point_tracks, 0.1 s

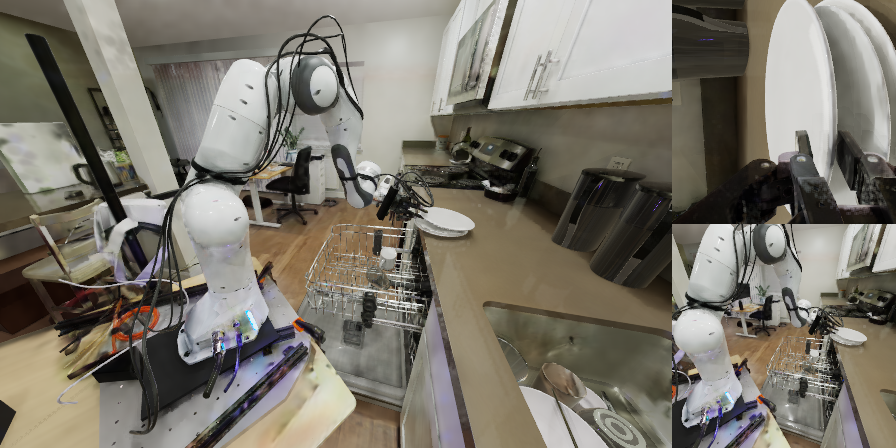R 353 -42 857, 92 39 -4, -33 82 46, 20. Camera 405, 0 -89 -45
0: (395.3, 202.1, 0.861)
1: (425.3, 209.5, 0.847)
2: (420.2, 217.7, 0.866)

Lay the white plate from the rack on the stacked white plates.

0: (394.8, 202.5, 0.865)
1: (424.8, 209.7, 0.849)
2: (419.8, 218.0, 0.868)
